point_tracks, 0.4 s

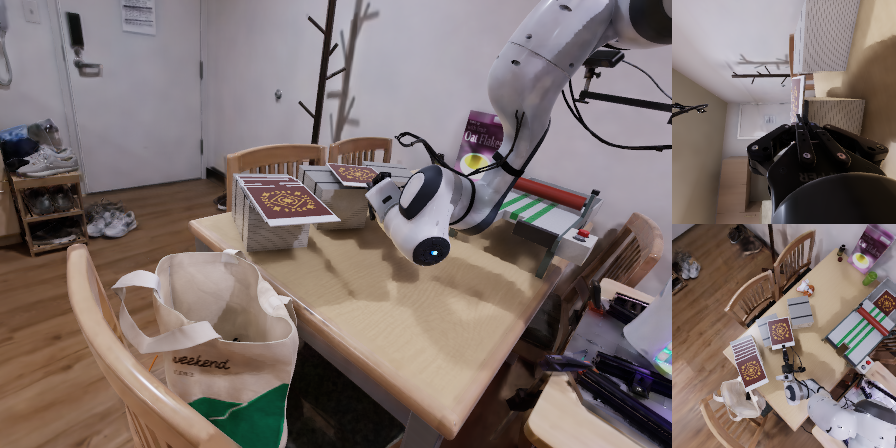R 92 -97 930, -23 -43 87, -16 90 40, 4. Camera 439, 15 -89 -42
0: (387.3, 204.4, 0.825)
1: (371.9, 182.6, 0.925)
2: (370.1, 191.2, 0.935)

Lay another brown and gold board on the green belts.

0: (416.1, 201.7, 0.807)
1: (406.2, 181.0, 0.912)
2: (404.3, 188.2, 0.920)
